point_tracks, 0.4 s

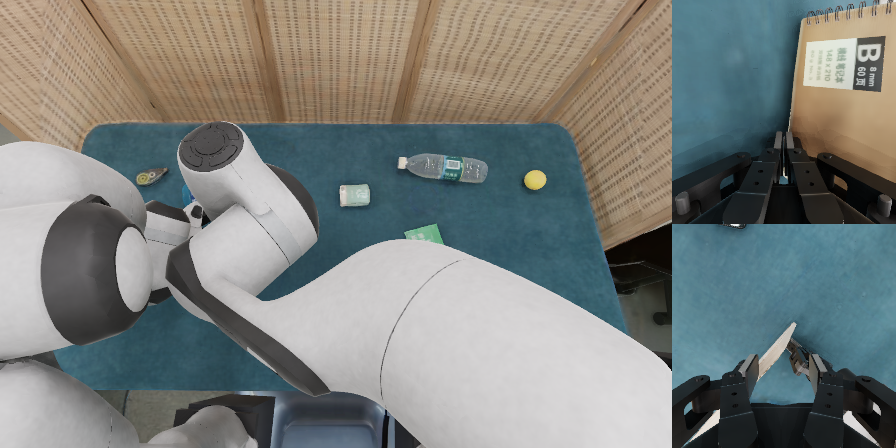R -152 35 684, -6 36 93, -84 48 -25, 44. L -204 84 891, 70 27 66, 72 -27 -64, 1. Camera 879, 0 -37 -93
0: (244.5, 218.7, 0.572)
1: (270.3, 234.1, 0.692)
2: (240.0, 250.9, 0.676)
10: (207.9, 246.6, 0.811)
11: (255.8, 257.1, 0.884)
12: (250.8, 258.9, 0.898)

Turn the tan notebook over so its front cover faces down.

0: (253.1, 216.5, 0.592)
1: (263.1, 233.3, 0.712)
2: (232.7, 247.0, 0.686)
10: (193.2, 214.7, 0.761)
11: (245.5, 233.2, 0.833)
12: (227.4, 238.6, 0.864)
